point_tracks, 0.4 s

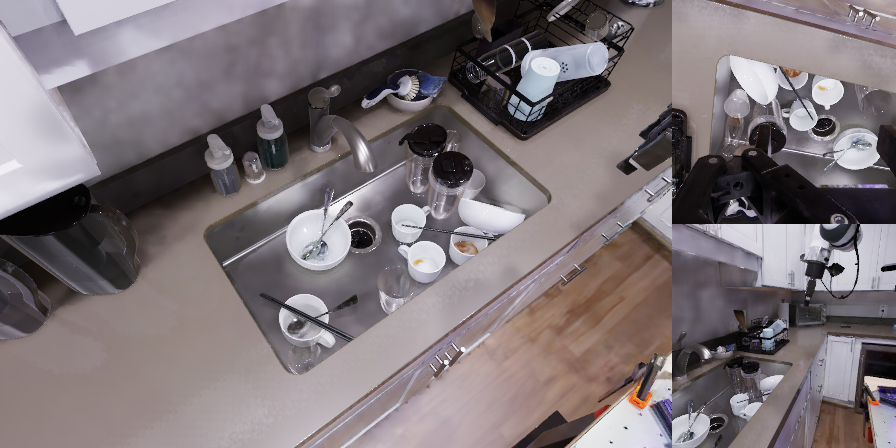R 442 -106 660, -16 38 91, -67 64 -39, 78. Camera 841, 0 -53 -85
0: (709.4, 101.0, 0.551)
1: (647.5, 134.1, 0.679)
2: (620.8, 171.9, 0.641)

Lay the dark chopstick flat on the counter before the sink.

0: (585.2, 147.5, 0.677)
1: (552.6, 168.4, 0.800)
2: (540.8, 198.7, 0.776)
